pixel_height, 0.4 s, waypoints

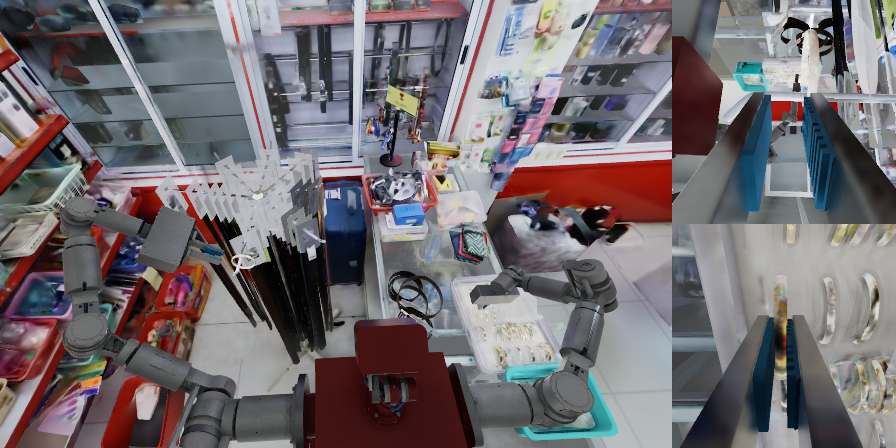R 557 1184 535, -1 100 8, 100 0 2, 6. L -330 658 444, 76 65 1, -2 1 100, 17. Camera 1311, -2 77 64, 100 3 0

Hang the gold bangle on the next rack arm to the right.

R484297230485528514494 L227273700502500499511
